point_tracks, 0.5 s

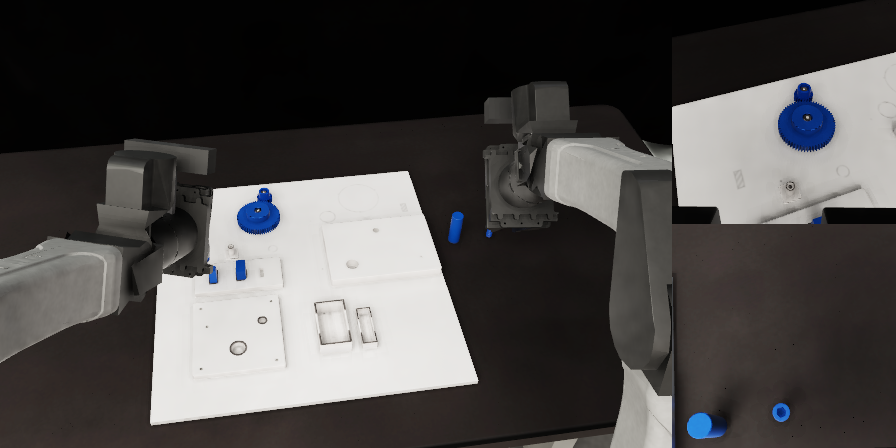R 223 4 888, 1 8 100, 100 0 -1, 25. L -169 35 828, 15 -19 97, 98 13 -13, 10. Camera 706, 0 -70 -71
0: (530.0, 219.0, 0.768)
1: (487.5, 226.9, 0.888)
2: (521.9, 226.9, 0.888)
10: (159.5, 278.3, 0.711)
11: (211.1, 254.1, 0.826)
12: (187.8, 250.8, 0.830)

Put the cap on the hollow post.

0: (533.7, 219.7, 0.764)
1: (487.7, 227.2, 0.883)
2: (522.7, 226.7, 0.884)
10: (166.2, 283.5, 0.716)
11: (213.5, 257.8, 0.831)
12: (198.2, 255.3, 0.834)
